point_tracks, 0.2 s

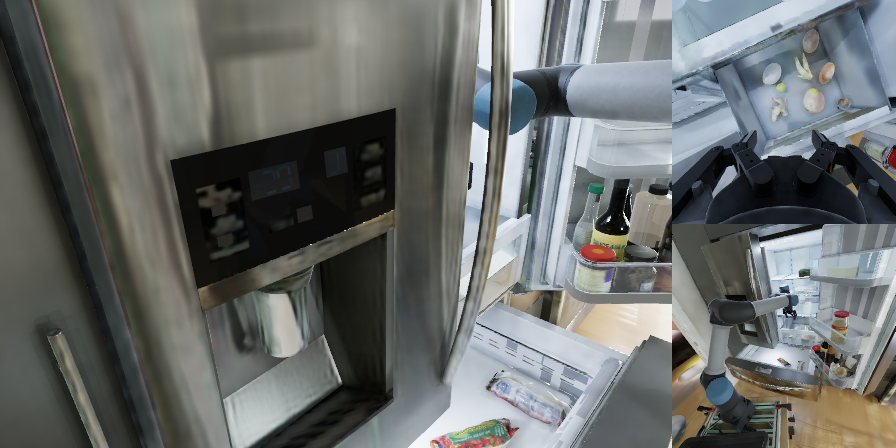R 185 -25 884, -1 84 54, 93 -20 32, 85. Camera 617, -5 -90 -43
0: (440.2, 154.0, 0.819)
1: (408.1, 216.5, 0.867)
2: (454.8, 206.3, 0.901)

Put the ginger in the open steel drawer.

0: (439.7, 157.1, 0.823)
1: (407.6, 219.3, 0.871)
2: (454.2, 209.2, 0.904)
